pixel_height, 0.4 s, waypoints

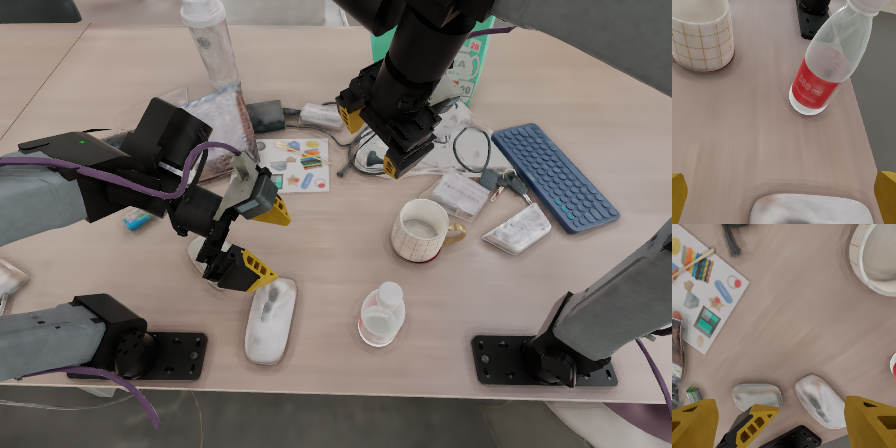R 46 320 309, -19 97 17, 62 25 -74, 62. L -88 409 209, 82 53 -19, -7 -23 -97, 93. Camera 550, -1 86 51, 100 1 0

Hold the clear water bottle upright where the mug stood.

R368152232492503493501 L338282112513556468500
